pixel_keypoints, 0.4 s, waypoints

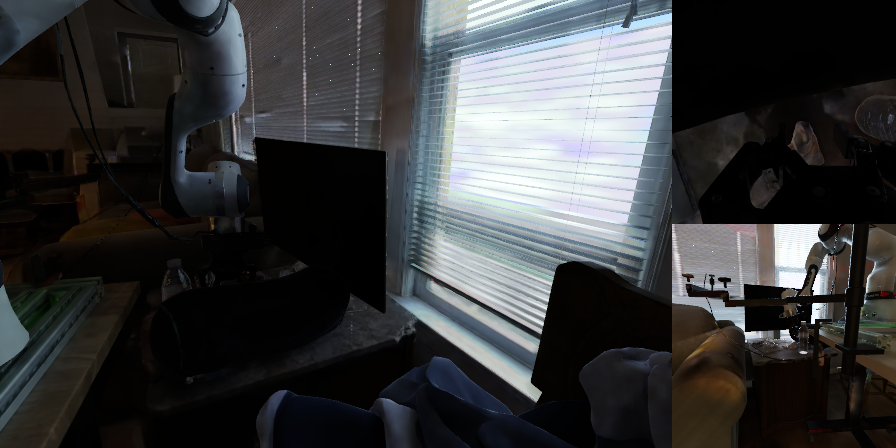R -265 199 872, 2 100 4, -93 3 -38, 57. Camera 490, 1 -96 -26

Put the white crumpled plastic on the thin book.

R394562509414630512378637508
